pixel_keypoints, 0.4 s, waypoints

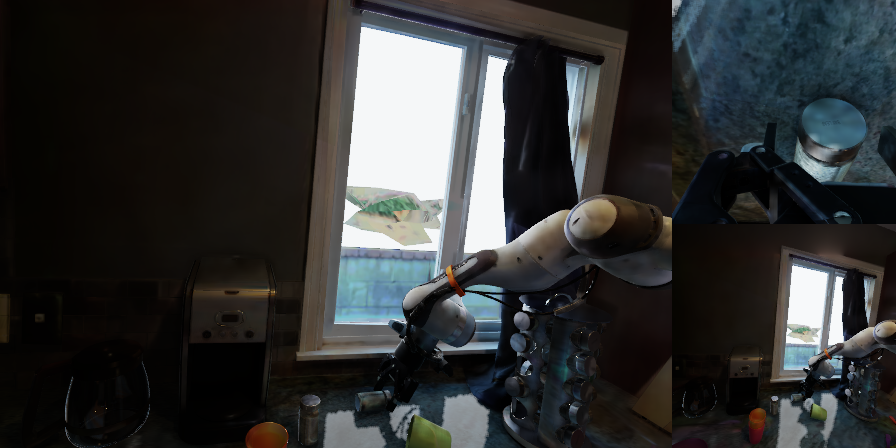R 125 468 895, -53 85 -5, 28 12 -95, 78. Camera 563, 8 -99 -10

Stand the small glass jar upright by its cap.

R570703500539747496553778504
